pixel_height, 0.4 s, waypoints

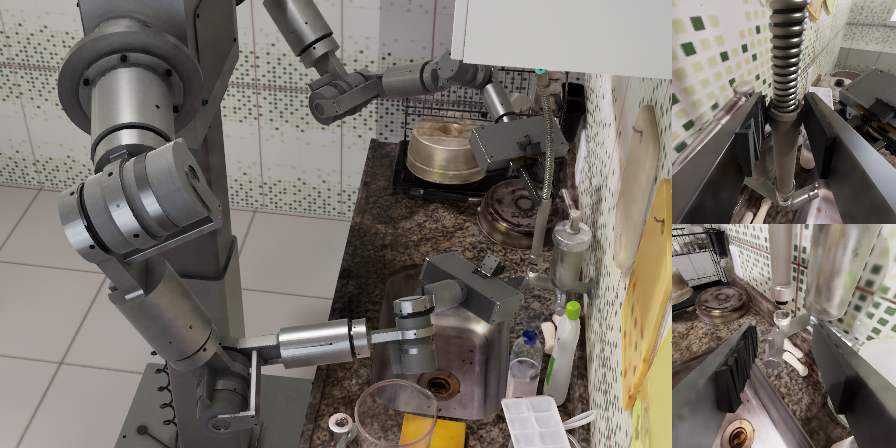R 321 1195 1332, 67 37 65, 70 0 -72, 37. L 381 1064 1401, 28 32 -90, -95 1 -30, 24. Base. Camera 1447, 0 63 78, 100 0 0

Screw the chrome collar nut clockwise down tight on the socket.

R509275252500500500499 L545198384500500500476 B500500500
